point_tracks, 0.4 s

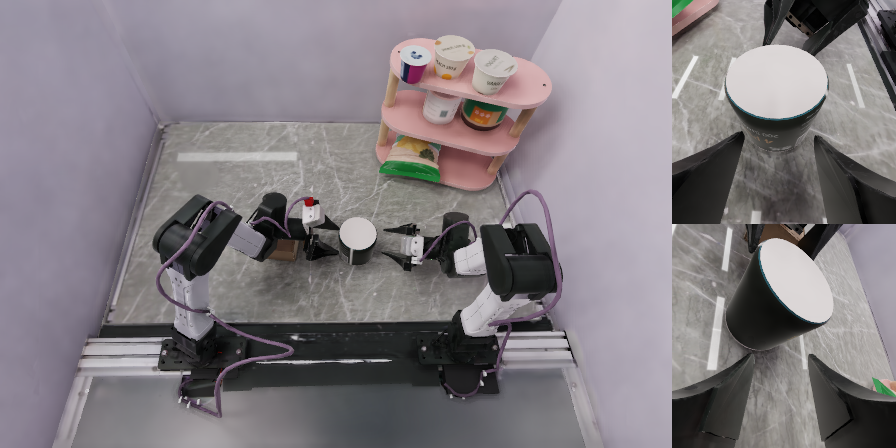R 135 48 993, -97 -9 24, 6 -99 -11, 59. L -2 38 985, 98 7 18, 4 85 -53, 73. Camera 949, 3 -51 -86
0: (432.5, 246.6, 0.964)
1: (385.3, 256.5, 0.997)
2: (387.6, 227.4, 0.988)
10: (289.9, 235.4, 0.963)
11: (335.7, 253.9, 0.960)
12: (334.5, 223.6, 1.009)

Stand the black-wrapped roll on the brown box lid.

0: (433.9, 249.5, 0.970)
1: (386.9, 257.2, 1.006)
2: (389.2, 231.0, 0.982)
10: (290.1, 236.2, 0.964)
11: (336.2, 254.3, 0.962)
12: (334.3, 223.7, 1.012)
